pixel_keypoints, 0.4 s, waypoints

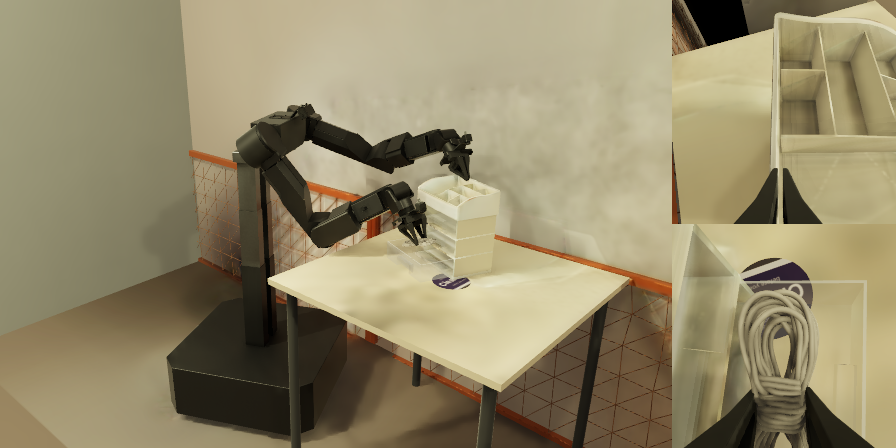R 268 52 1882, 41 90 -13, -86 33 -39, 30. L 431 -155 1954, 32 83 -46, -92 15 -38, 3. Base. Camera 798, 0 -94 -34

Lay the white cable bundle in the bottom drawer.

R571494498587544503576549505 L615391501627435502631434500 B500500500
